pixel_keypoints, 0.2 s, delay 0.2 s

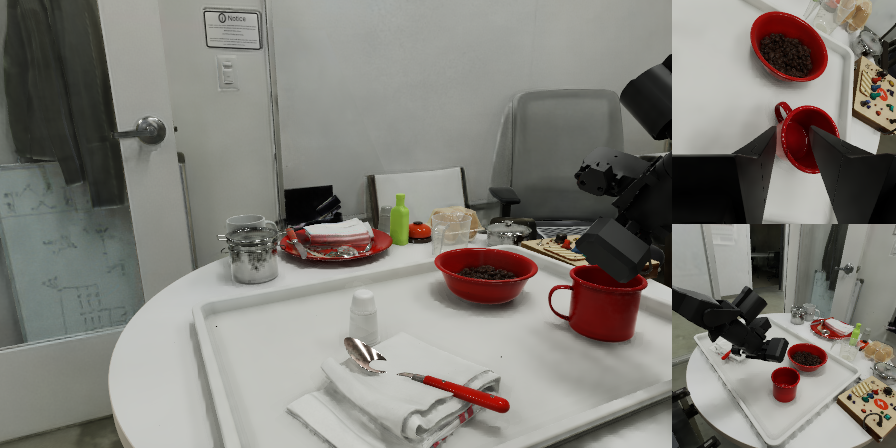R 332 33 556, -15 57 81, 73 -49 48, 29. Camera 321, -3 -97 -26

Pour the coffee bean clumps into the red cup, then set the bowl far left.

R723458645693571603687534610
